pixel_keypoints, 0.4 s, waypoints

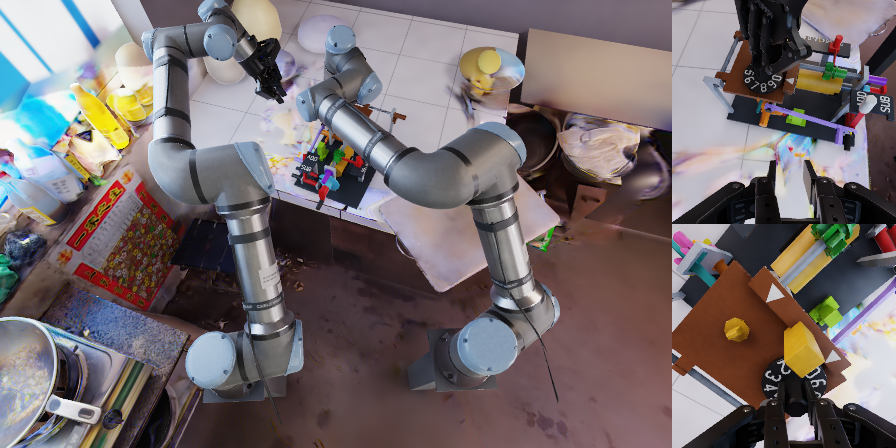R -11 -392 1207, -8 23 97, -92 35 -16, 23. L -176 -410 1163, 48 50 72, -23 87 -44, 30. Camera 1068, -2 -47 -89

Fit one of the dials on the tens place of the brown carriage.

R500293500500324499494327501 L422266500444317502448304498
